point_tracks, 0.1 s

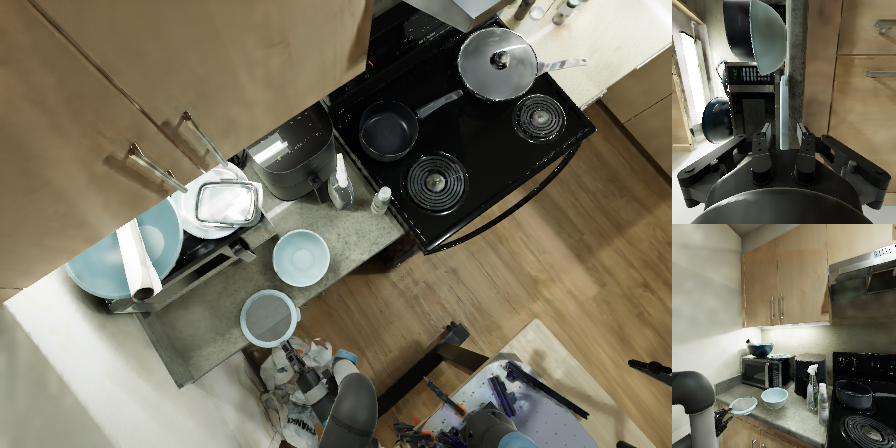R -164 397 1311, -56 -81 16, 0 20 98, 43. Camera 1371, 0 -19 -98
0: (306.3, 377.4, 1.291)
1: (284.8, 346.4, 1.280)
2: (287.2, 344.5, 1.342)

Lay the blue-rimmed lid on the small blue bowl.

0: (305.5, 376.3, 1.292)
1: (284.0, 345.4, 1.281)
2: (286.4, 343.5, 1.342)
